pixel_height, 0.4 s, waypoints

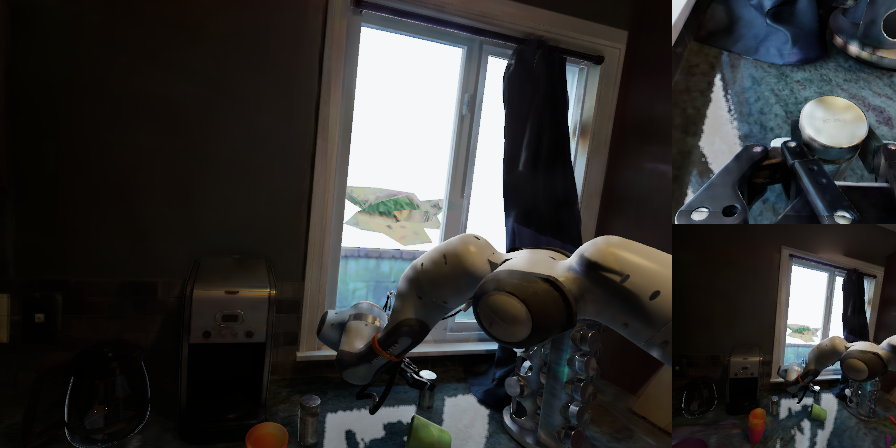R 289 492 870, 86 47 17, 19 0 -98, 45. Camera 563, 1 10 100, 100 -8 0

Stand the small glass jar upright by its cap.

R427382071500500500544
